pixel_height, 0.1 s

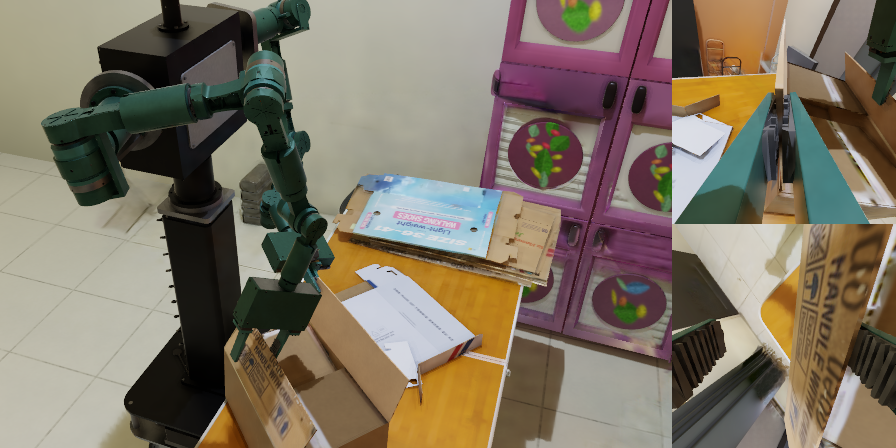R -163 971 960, -41 88 -22, 77 47 44, 80. L -41 983 1169, 41 28 -87, -82 -31 -48, 4. Camera 1211, 0 56 83, 100 0 0

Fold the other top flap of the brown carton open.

R240353258500501500500 L321291227500499499496
